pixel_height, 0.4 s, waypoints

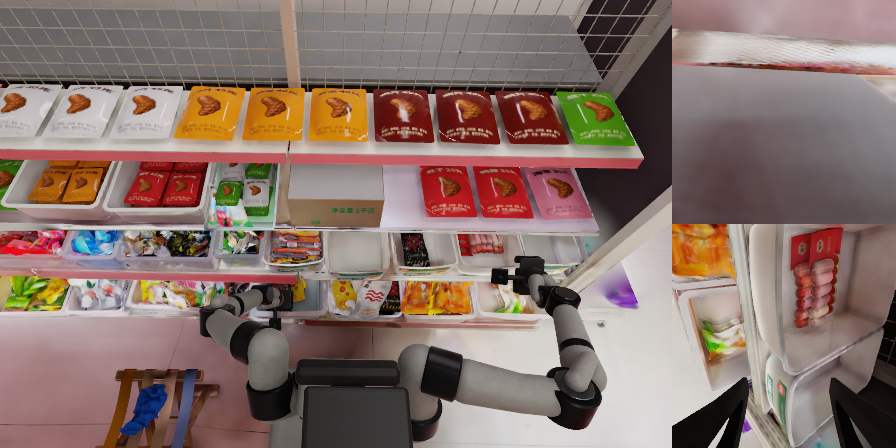R 543 1072 525, 1 79 62, 2 -62 79, 59. L -209 1446 574, -1 96 28, -100 -1 -2, 72. Camera 1486, 0 84 54, 100 -1 0

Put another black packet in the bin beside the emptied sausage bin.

R517270414500500500501 L279302040500500499483
